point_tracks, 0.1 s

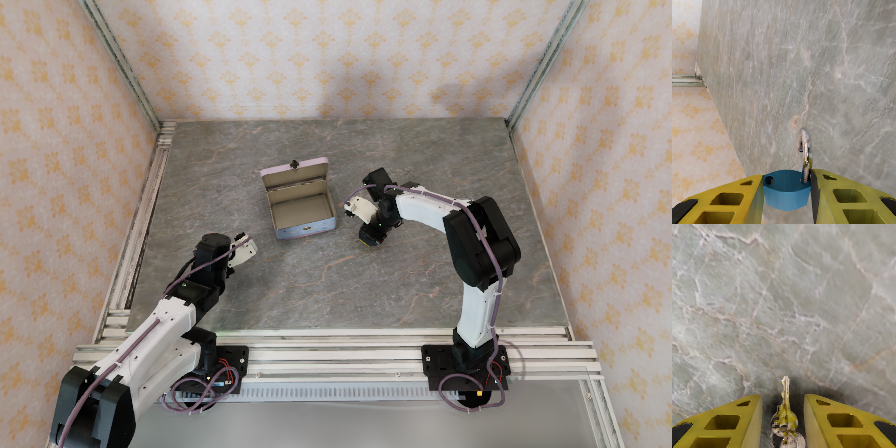R 91 30 1065, -26 37 89, 54 -71 45, 19. L -297 55 963, -21 -39 90, 38 82 44, 23. Camera 955, 0 -49 -87
0: (385.4, 218.1, 0.958)
1: (365.6, 240.2, 1.056)
2: (372.8, 229.9, 1.074)
10: (213.1, 269.8, 0.855)
11: (221.2, 252.8, 0.972)
12: (212.4, 239.1, 0.953)

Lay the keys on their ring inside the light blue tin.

0: (383.2, 218.3, 0.959)
1: (364.0, 238.9, 1.059)
2: (371.0, 228.6, 1.076)
10: (213.2, 269.9, 0.855)
11: (220.2, 251.0, 0.970)
12: (213.6, 241.0, 0.956)
